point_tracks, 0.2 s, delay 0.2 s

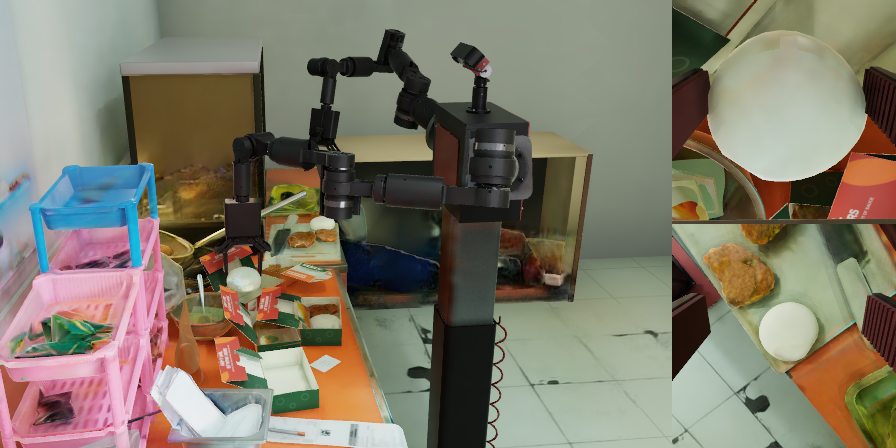R -64 -176 2317, -14 98 14, -85 -19 50, 83. L -254 141 1841, -4 93 36, 98 -4 21, 82. Camera 859, 0 -94 -34
0: (322.1, 138.2, 2.300)
1: (330.2, 175.2, 2.291)
2: (305.1, 170.7, 2.342)
10: (242.8, 234.8, 1.797)
11: (261.9, 274.3, 1.851)
12: (224.3, 276.4, 1.830)

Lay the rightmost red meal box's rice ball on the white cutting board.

0: (322.1, 138.2, 2.300)
1: (330.4, 175.3, 2.291)
2: (304.9, 170.7, 2.343)
10: (262.3, 207.1, 1.800)
11: (277.3, 243.4, 1.876)
12: (243.9, 248.8, 1.834)
